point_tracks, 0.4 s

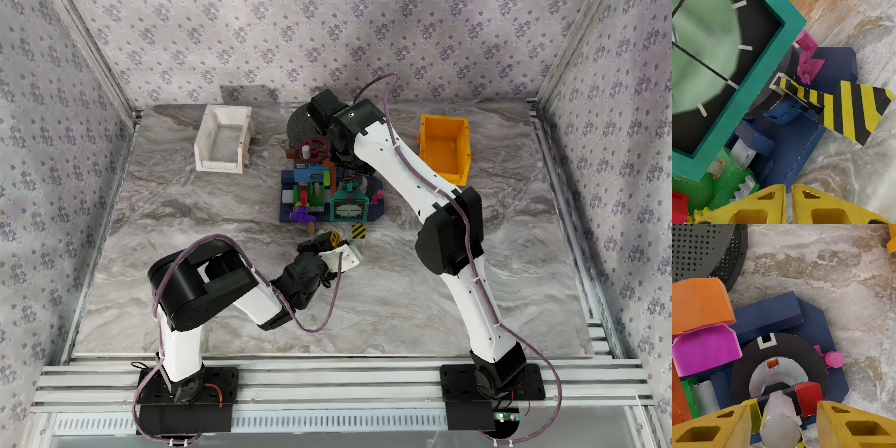R 52 -135 980, 17 8 98, 95 23 -19, 27. L -3 29 994, 41 -63 66, 56 75 36, 0. Camera 947, -1 -49 -87
0: (351.9, 149.8, 0.862)
1: (349.3, 160.7, 0.984)
2: (369.6, 165.0, 0.975)
10: (310.3, 274.7, 0.915)
11: (337.1, 240.3, 0.997)
12: (332.0, 233.7, 0.990)

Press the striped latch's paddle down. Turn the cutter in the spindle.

0: (351.4, 149.3, 0.861)
1: (347.9, 159.4, 0.983)
2: (368.3, 164.1, 0.975)
